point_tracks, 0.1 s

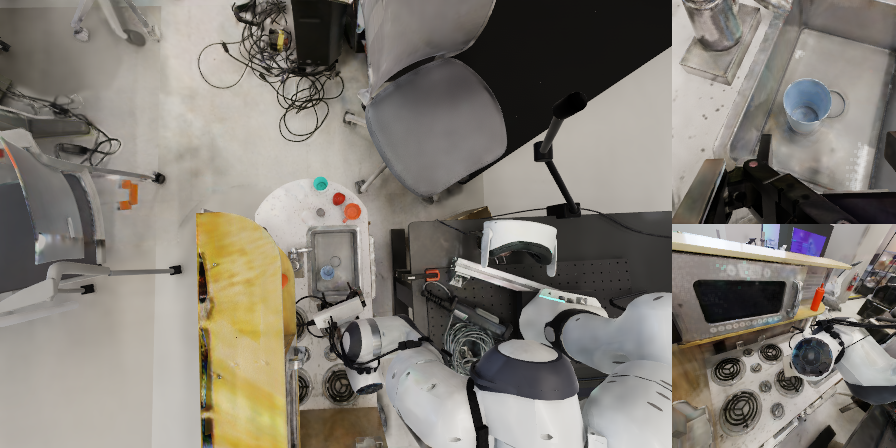R -1 208 1023, -24 -54 80, 92 -38 2, 84. Camera 1078, 0 -6 -100
0: (345.7, 317.7, 0.927)
1: (320.9, 294.8, 1.022)
2: (350.6, 282.4, 1.024)

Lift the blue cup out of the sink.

0: (344.3, 313.3, 0.939)
1: (319.8, 291.0, 1.034)
2: (349.4, 278.7, 1.036)
